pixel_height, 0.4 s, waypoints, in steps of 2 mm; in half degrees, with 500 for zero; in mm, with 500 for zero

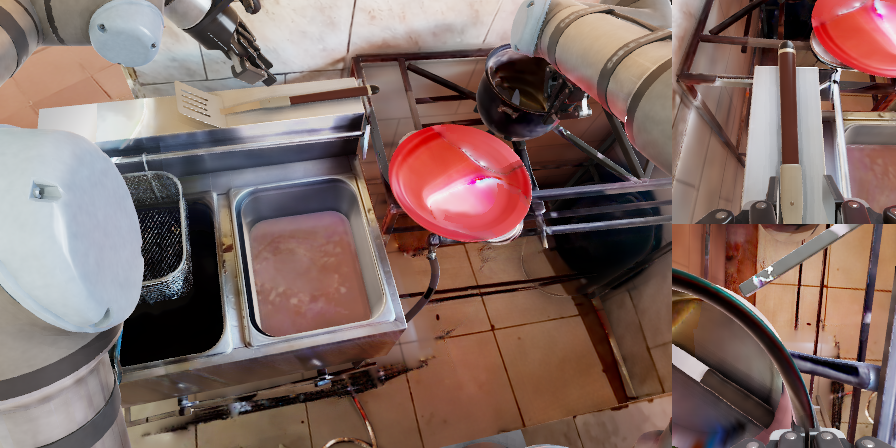R 472 685 635, 0 100 0, 24 0 -97, 5. L -77 598 627, 55 82 13, 23 0 -97, 34. Camera 1630, 6 87 48, 100 -7 0

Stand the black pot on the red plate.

R569090505504500501495 L267072516500500500501
